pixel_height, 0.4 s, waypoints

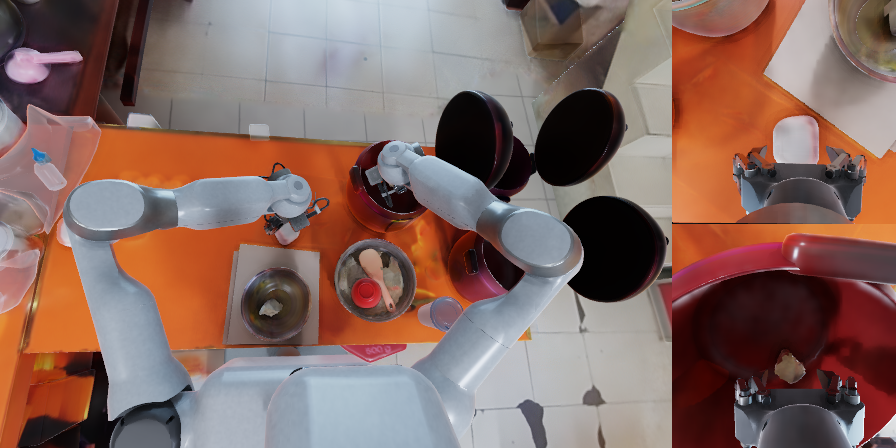R 331 961 447, 28 91 29, -43 -15 89, 72. L -3 1014 286, 1 100 1, -85 2 -53, 88. Camera 1076, 14 95 28, 99 -15 0

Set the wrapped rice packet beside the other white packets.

R394177114500500500499 L286229028500499501494
